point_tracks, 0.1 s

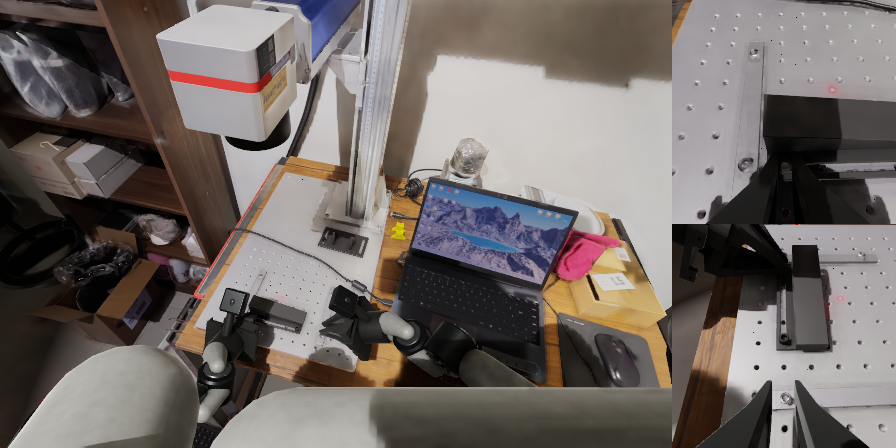R -19 210 667, -83 19 52, 25 -71 66, 14. L -182 201 709, 19 -24 95, 96 23 -14, 9. Base. Camera 692, 2 -69 -73
0: (380.6, 327.0, 0.604)
1: (324.3, 336.5, 0.655)
2: (328.8, 321.0, 0.678)
10: (221.6, 352.0, 0.595)
11: (257.2, 320.0, 0.707)
12: (244.7, 316.3, 0.711)
base: (0.000, 0.000, 0.000)

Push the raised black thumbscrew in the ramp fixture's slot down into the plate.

0: (380.6, 326.9, 0.604)
1: (324.4, 336.5, 0.655)
2: (329.0, 320.9, 0.678)
10: (220.5, 349.0, 0.593)
11: (259.0, 318.7, 0.705)
12: (240.1, 313.3, 0.711)
base: (0.000, 0.000, -0.001)
